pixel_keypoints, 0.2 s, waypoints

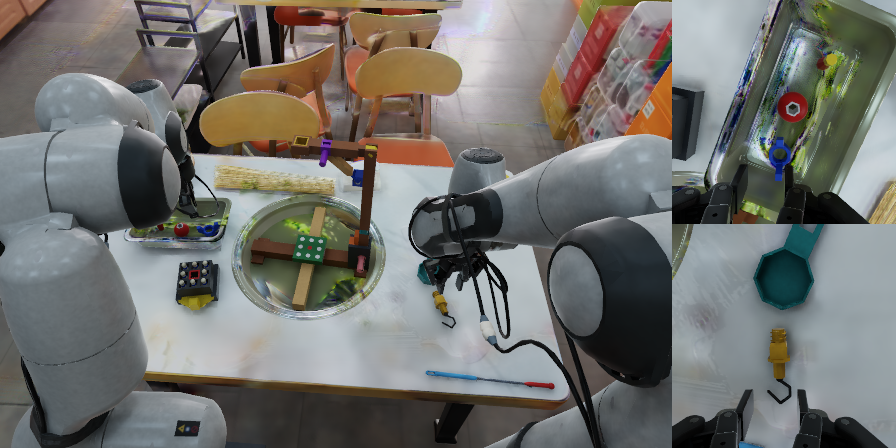R 253 140 978, 2 73 69, 98 -14 12, 41. L -361 -38 1107, 2 65 76, -29 -73 62, 35. Camera 952, 0 -63 -78

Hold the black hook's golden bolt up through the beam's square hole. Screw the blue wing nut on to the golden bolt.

R621551506598608506626599509 L344430512356467514358493511
